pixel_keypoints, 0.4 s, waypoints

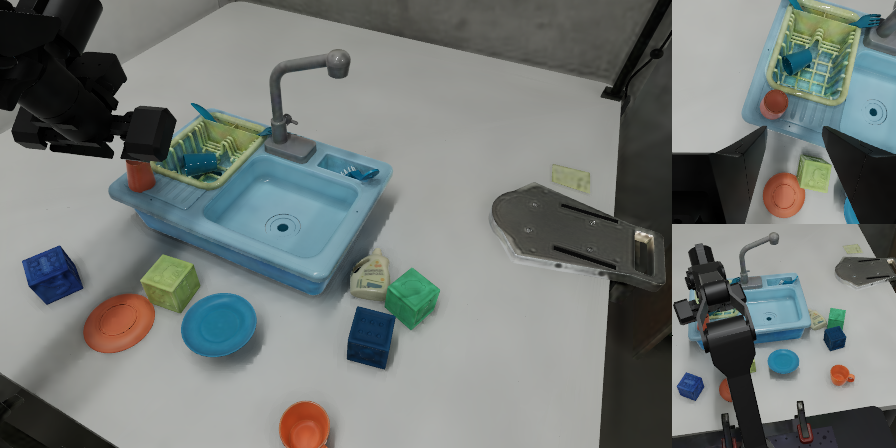R -285 -94 593, 7 28 96, 99 11 -11, 51. Camera 569, 2 -68 -73

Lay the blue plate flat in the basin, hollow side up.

R275471525316508526362481515
